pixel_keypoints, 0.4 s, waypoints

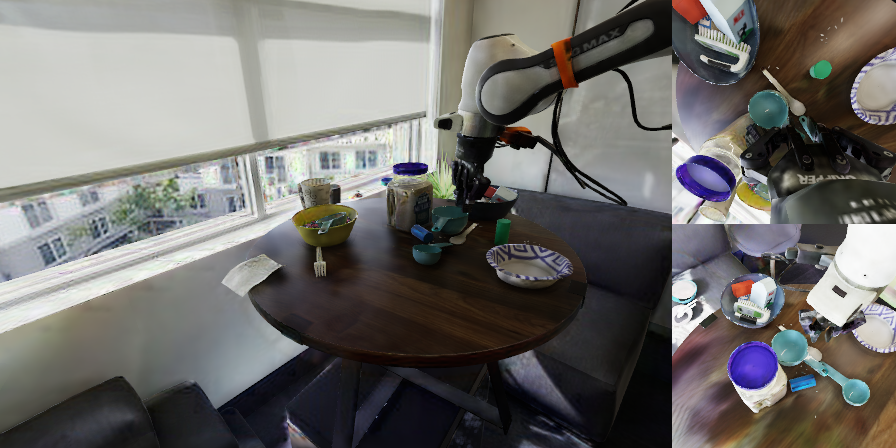R 301 -46 795, 3 86 51, 13 50 -86, 30. Camera 374, -7 -93 -37

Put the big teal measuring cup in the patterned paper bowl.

R633392532619456531631471525
